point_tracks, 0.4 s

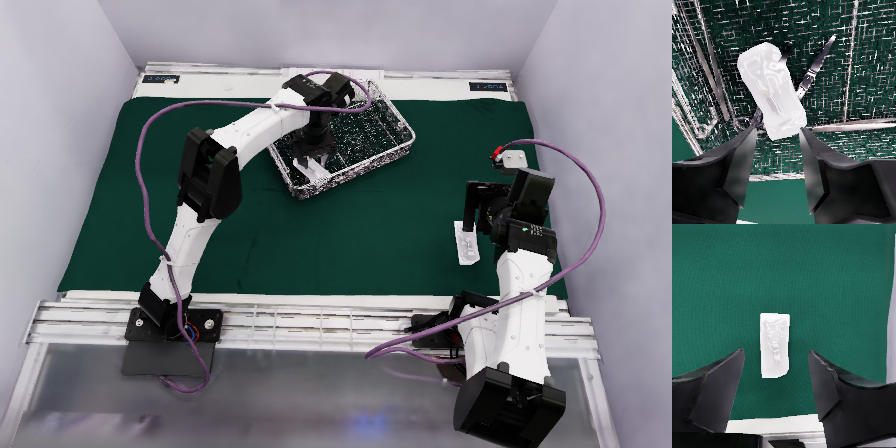R 315 -19 838, 7 -33 94, 100 0 -8, 64. L -52 -157 974, -13 14 98, 94 -31 17, 45. Camera 869, 0 -45 -89
0: (503.1, 235.0, 0.725)
1: (464.4, 214.9, 0.841)
2: (505.2, 214.9, 0.835)
10: (319.2, 143.5, 0.856)
11: (327.2, 156.6, 0.980)
12: (302.4, 164.0, 0.969)

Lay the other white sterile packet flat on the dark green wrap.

0: (503.1, 235.1, 0.725)
1: (464.4, 214.8, 0.841)
2: (505.2, 214.9, 0.835)
10: (317.8, 142.1, 0.869)
11: (333.1, 155.0, 0.991)
12: (301.2, 165.8, 0.982)
